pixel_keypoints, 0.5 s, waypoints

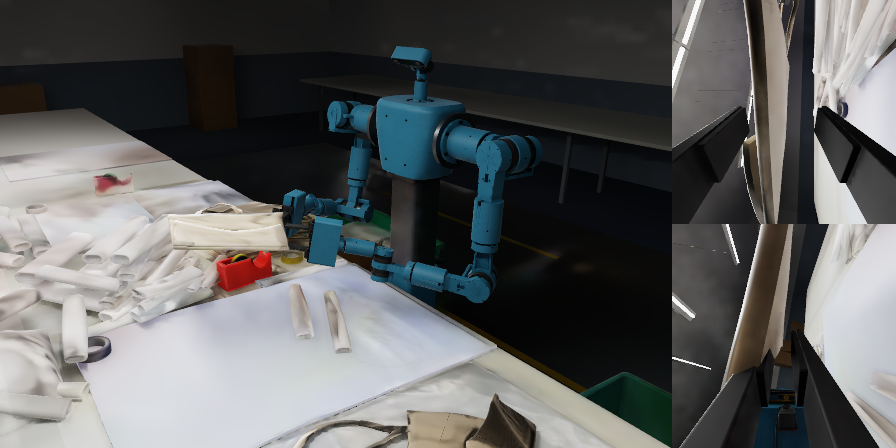R -183 -9 1889, -32 25 -91, -18 93 32, 13. L -143 36 1799, -99 -16 -3, -17 94 31, 55. Camera 951, 0 -94 -34

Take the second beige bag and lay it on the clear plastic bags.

R458484500444492501442500499 L481520498441524497444495499
